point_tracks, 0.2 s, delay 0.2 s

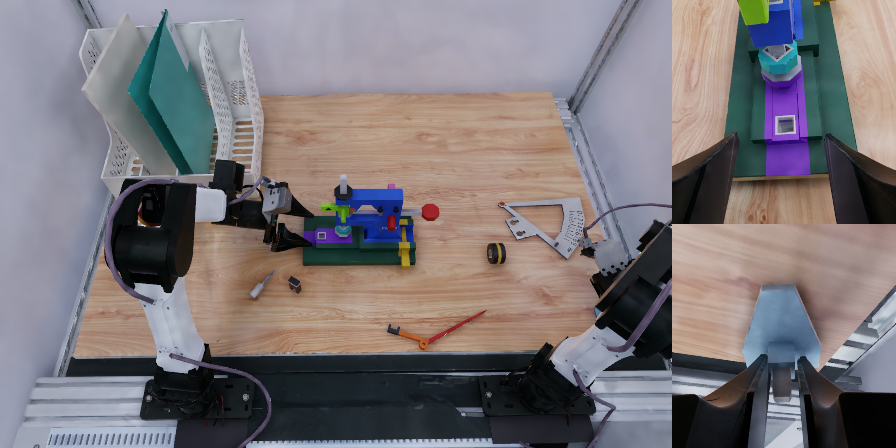R 543 194 930, 2 54 84, 95 -29 16, 18. L -59 8 1008, 98 11 18, -2 90 -43, 58. Camera 920, -1 -53 -85
0: (650.8, 299.1, 0.829)
1: (609.6, 327.7, 0.927)
2: (626.4, 321.5, 0.933)
10: (249.8, 221.6, 0.986)
11: (307.0, 245.2, 0.991)
12: (308.6, 211.4, 1.025)

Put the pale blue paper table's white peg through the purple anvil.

0: (660.7, 290.3, 0.795)
1: (619.4, 319.3, 0.894)
2: (628.4, 316.0, 0.897)
10: (242.8, 214.7, 0.952)
11: (301.1, 245.1, 0.946)
12: (304.6, 202.2, 0.998)
